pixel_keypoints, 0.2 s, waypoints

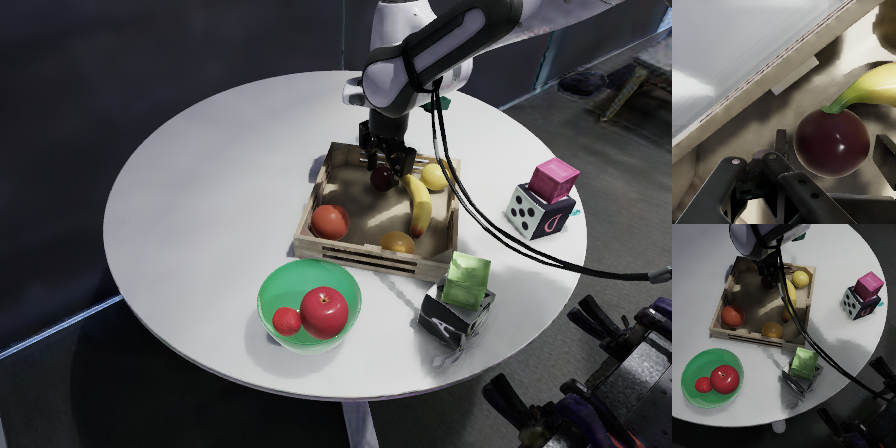R 98 -101 918, -1 72 70, 61 56 -57, 67. Camera 613, 1 -71 -71

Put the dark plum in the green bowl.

R551355504534415503560443507
